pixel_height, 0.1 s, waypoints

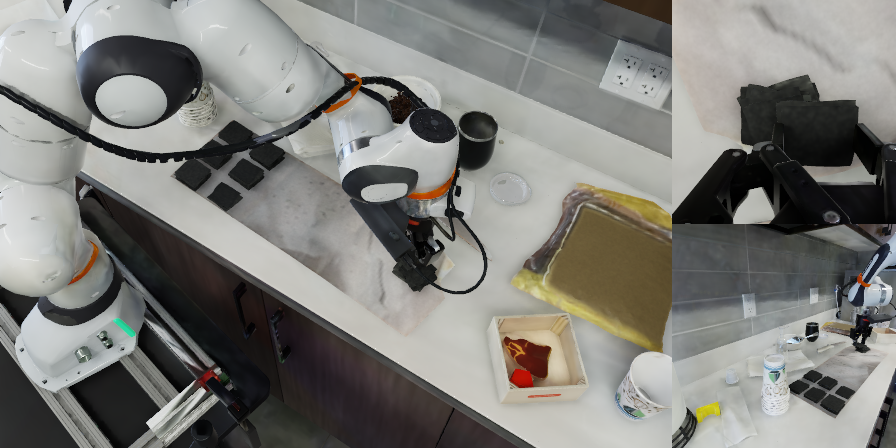R 137 998 628, 0 100 2, -52 -1 85, 54. Camera 1043, 0 82 57, 100 0 0

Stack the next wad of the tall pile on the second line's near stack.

R391237066498482500459
